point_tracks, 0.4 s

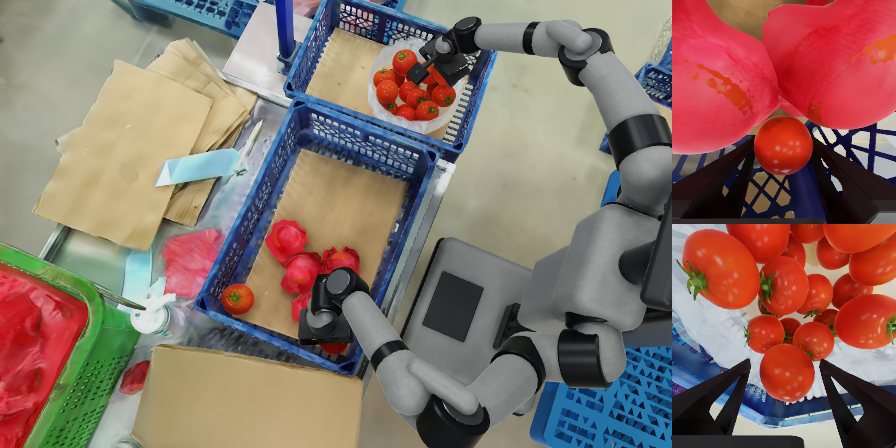R 284 -404 1438, 9 25 96, -58 -77 26, 85. L -6 244 1145, 21 54 81, 98 -9 -19, 64. Camera 1448, 0 -25 -97
0: (446.7, 47.3, 1.323)
1: (454.6, 86.5, 1.425)
2: (429.8, 59.1, 1.452)
10: (320.1, 316.1, 1.047)
11: (352.6, 338.0, 1.137)
12: (314.1, 339.8, 1.153)

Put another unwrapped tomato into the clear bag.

0: (451.6, 23.2, 1.228)
1: (459.2, 67.8, 1.329)
2: (432.6, 38.4, 1.357)
10: (317.9, 317.5, 0.973)
11: (345.4, 327.3, 1.082)
12: (306.1, 320.0, 1.094)
